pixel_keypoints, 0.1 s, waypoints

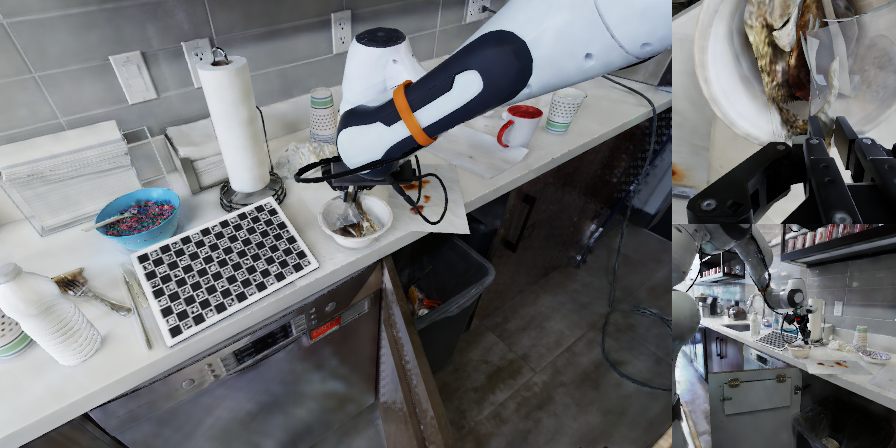R 29 -61 762, -9 56 82, -99 3 -13, 16. Camera 530, -5 -75 -65

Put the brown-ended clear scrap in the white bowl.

R536400467531462470521463472
